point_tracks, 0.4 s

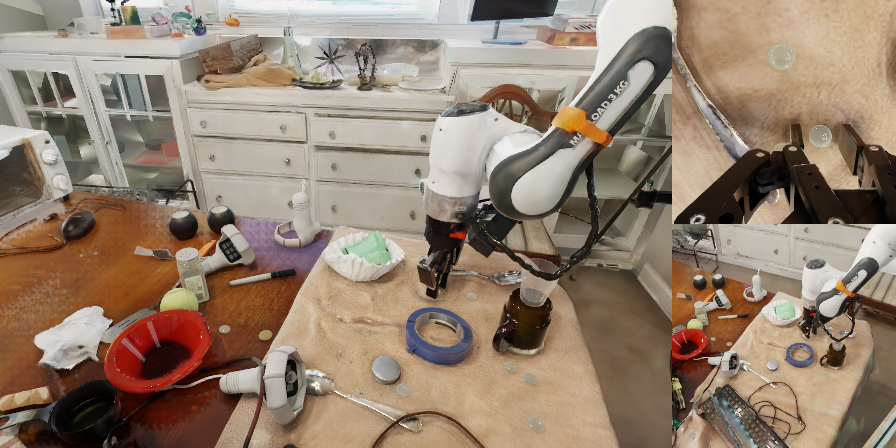R 195 121 755, 1 85 52, -65 40 -64, 31. Camera 511, 0 -86 -52
0: (445.2, 234.6, 0.693)
1: (443.2, 280.2, 0.771)
2: (430.4, 293.3, 0.739)

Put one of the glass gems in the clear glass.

0: (444.9, 235.0, 0.693)
1: (442.6, 280.6, 0.772)
2: (429.7, 293.6, 0.739)
